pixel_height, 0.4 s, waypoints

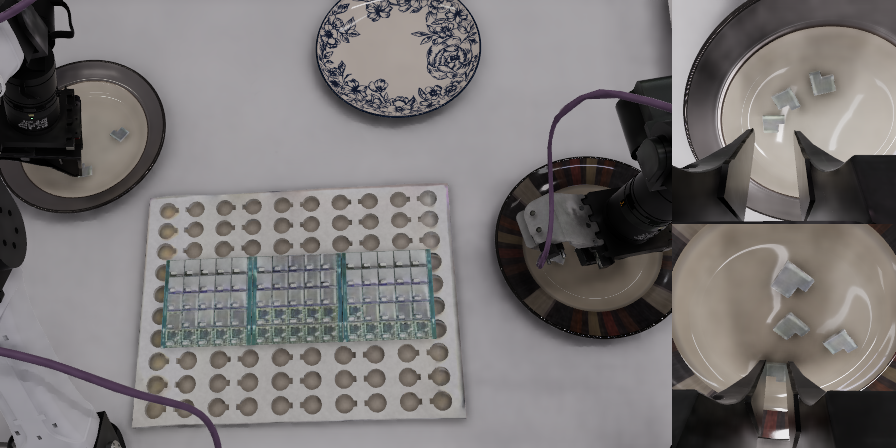R 265 831 286, -22 97 -5, -23 0 97, 17. L -404 808 418, -35 93 -10, -15 5 99, 32. Camera 854, -7 93 36, 100 8 0

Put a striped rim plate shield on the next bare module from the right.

R617249024498500499495 L069156046500500500501
